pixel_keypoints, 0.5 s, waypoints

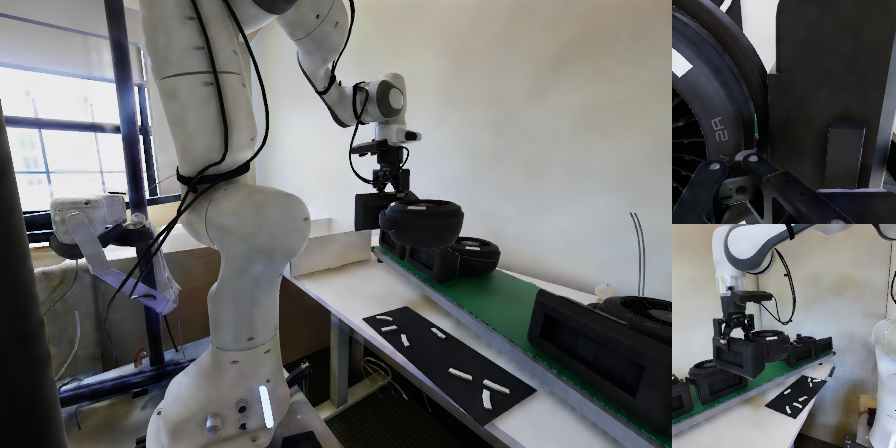R 159 -61 806, 3 98 20, -44 -16 88, 78. Camera 381, 1 -98 -20

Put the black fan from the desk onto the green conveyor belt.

R603395322618469373582468290
